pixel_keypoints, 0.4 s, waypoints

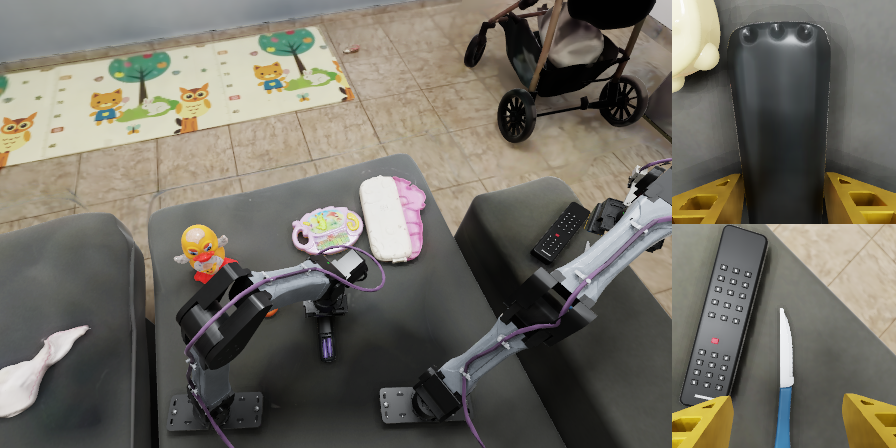R 559 17 758, 28 23 93, 86 36 -35, 55. L -30 214 953, -5 44 90, 100 -4 8, 39. Camera 935, 1 -54 -84

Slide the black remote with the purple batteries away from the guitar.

R771468572725484560765504567 L494623483501638486482641486
